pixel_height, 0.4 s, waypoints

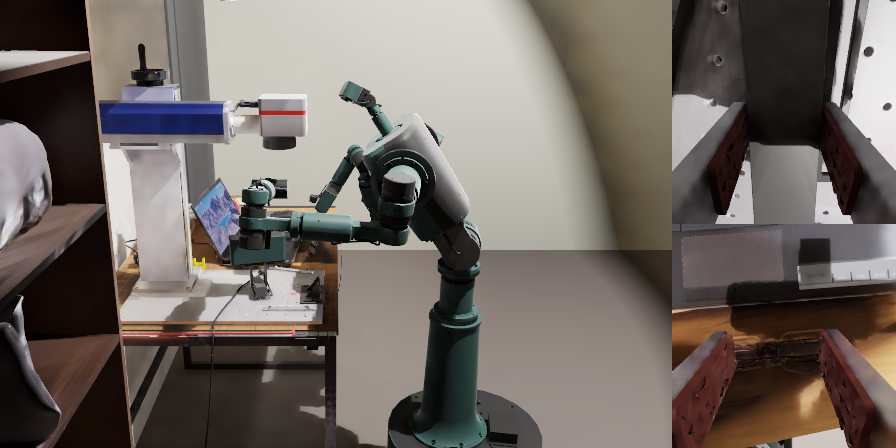R -73 755 2103, -49 87 8, 17 0 98, 36. L -221 803 1711, -1 100 -3, 97 1 26, 29. Base. Head 17 64. Camera 855, 0 34 94, 100 0 0

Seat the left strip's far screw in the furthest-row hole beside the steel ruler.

R315220100500500500498 L258286043500500500516 B500500500 E500500
